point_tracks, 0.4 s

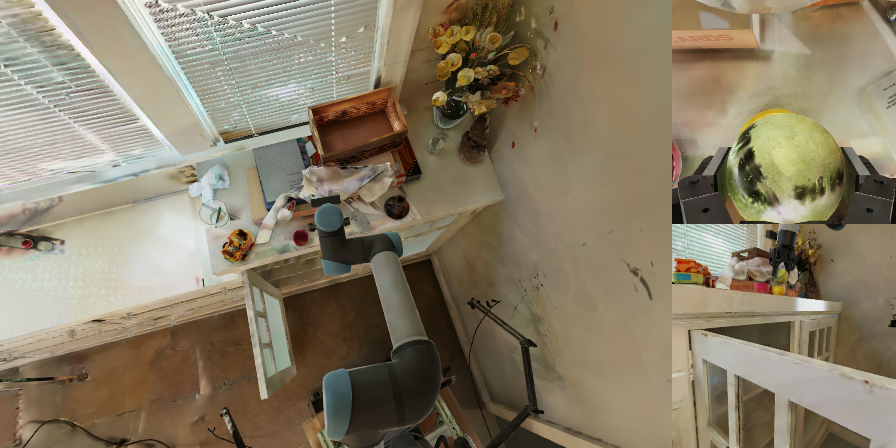R -24 9 1232, -2 10 100, 99 -16 3, 58. Camera 1649, -1 -30 -96
0: (329.2, 223.1, 1.113)
1: (318.2, 228.3, 1.231)
2: (340.2, 224.8, 1.233)

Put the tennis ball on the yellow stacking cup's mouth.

0: (327.3, 225.7, 1.138)
1: (322.2, 229.6, 1.257)
2: (332.8, 227.9, 1.258)
